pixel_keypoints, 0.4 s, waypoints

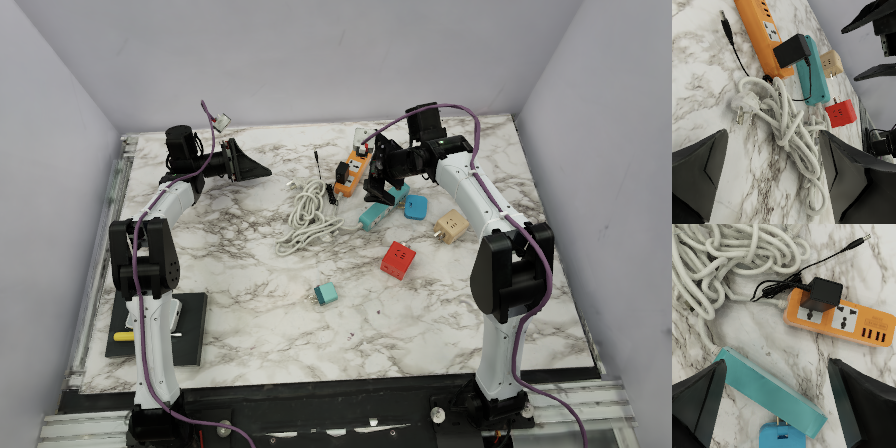R 79 -103 897, -74 8 67, 17 -94 30, 86. L -179 -135 970, 95 -22 23, 26 11 -96, 75. Camera 889, -1 -45 -89

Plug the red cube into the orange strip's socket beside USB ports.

R578436436550499472538432458 L380434500430419496428420504
